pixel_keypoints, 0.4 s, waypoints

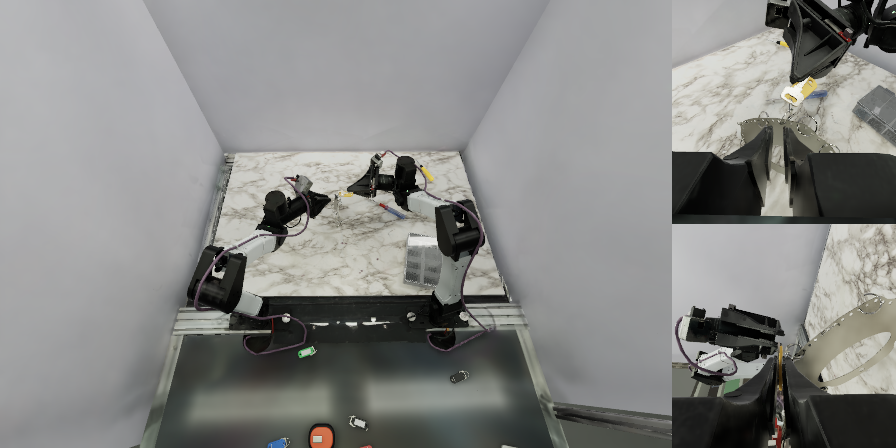R 54 -126 929, -98 -12 14, 10 35 93, 3. L -35 -90 908, 79 -52 32, 60 59 -53, 9. Camera 952, 0 -50 -87

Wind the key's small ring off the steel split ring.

R549452500515445505515448495 L462484477492467509490462499
